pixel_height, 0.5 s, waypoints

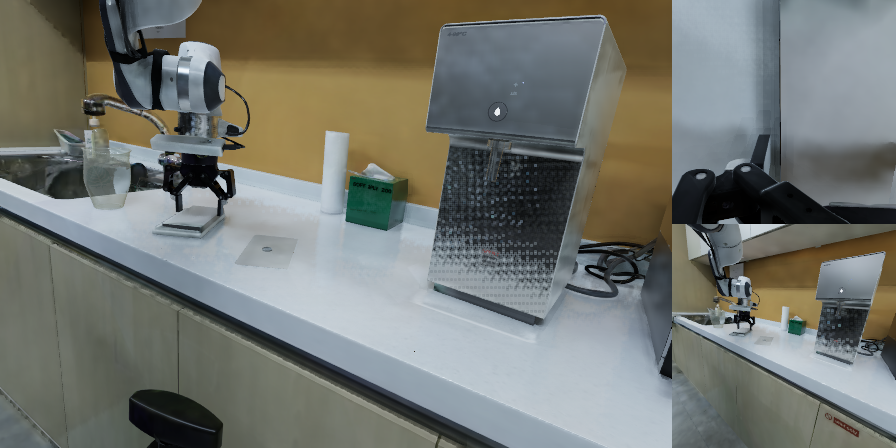R -276 247 872, 1 100 2, -100 1 5, 84. Camera 268, 3 27 96, 100 -9 0

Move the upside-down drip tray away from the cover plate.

R191166135498498500500
